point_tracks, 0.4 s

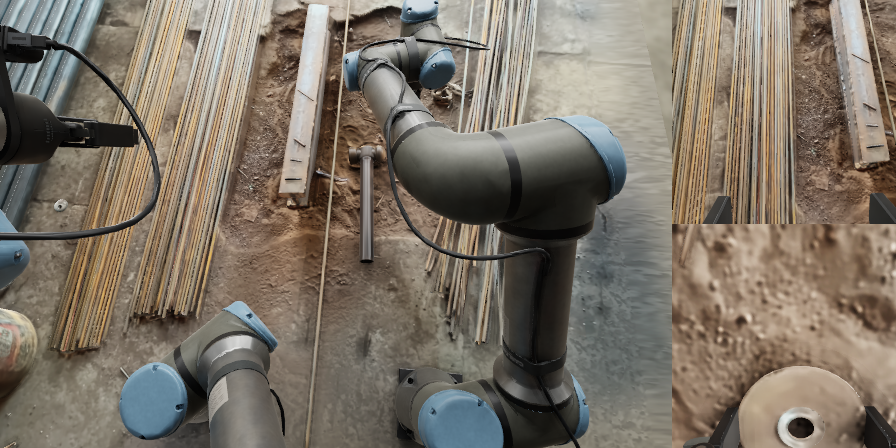R 209 -331 1003, 11 36 93, 56 -79 24, 79. L -327 -127 495, 8 -20 98, 99 8 -7, 88. Camera 848, -2 -29 -96
0: (412.6, 77.8, 0.892)
1: (399.6, 121.3, 0.991)
2: (417.3, 96.8, 1.015)
10: (25.2, 129.3, 0.378)
11: (142.0, 137.3, 0.491)
12: (70.0, 132.5, 0.498)

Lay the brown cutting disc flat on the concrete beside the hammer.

0: (413.8, 77.7, 0.824)
1: (405.6, 118.8, 0.928)
2: (410.9, 100.9, 0.945)
